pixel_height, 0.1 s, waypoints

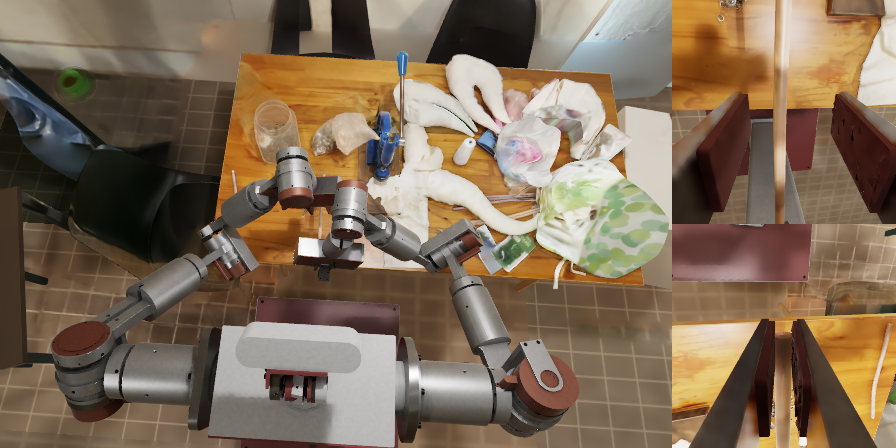R -46 1097 250, -23 97 -2, -97 -22 4, 7. L -43 1067 395, 15 99 0, 99 -15 -2, 39. Camera 1312, 0 95 32, 100 0 0

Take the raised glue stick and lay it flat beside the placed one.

R319262246500501500493 L320210244500500501501
